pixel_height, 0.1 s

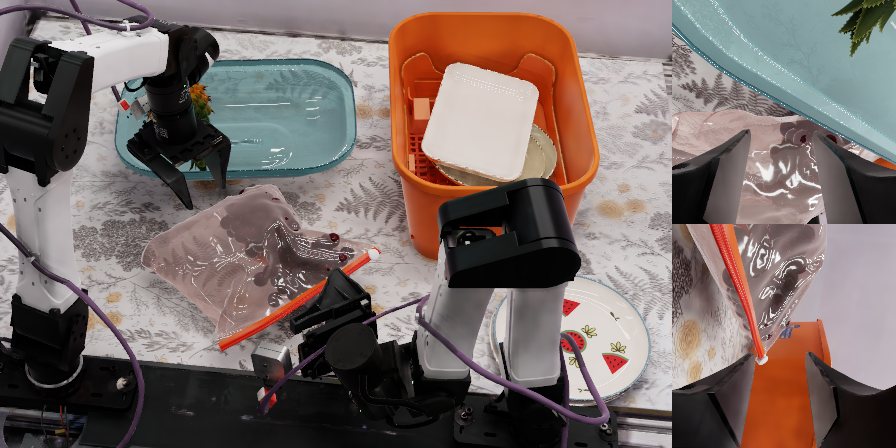R -5 1046 823, -47 16 87, -9 -99 14, 44. L -193 1066 1022, 3 100 1, 74 -3 68, 51. Camera 1145, 0 74 67, 100 0 0

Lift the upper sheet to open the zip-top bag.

R333290099500500500501 L200196073496504501499
